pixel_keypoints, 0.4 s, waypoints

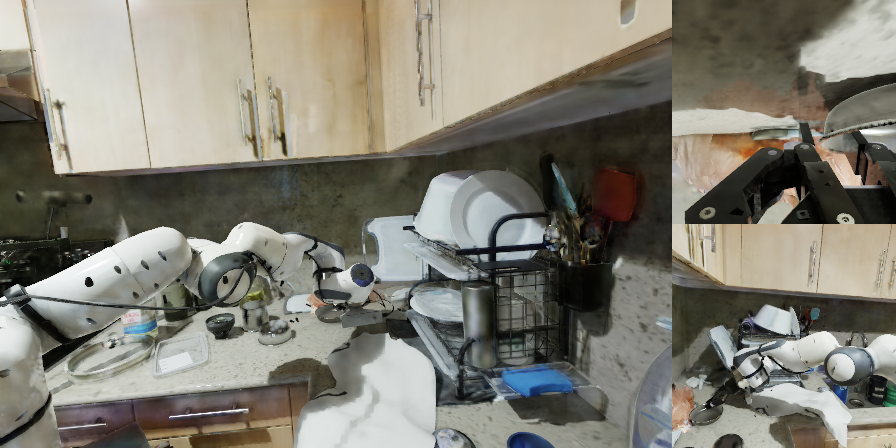R 46 316 1208, -8 51 86, -98 9 -15, 28. Camera 499, -7 -99 -13

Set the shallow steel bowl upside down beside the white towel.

R516611500515625499510626502
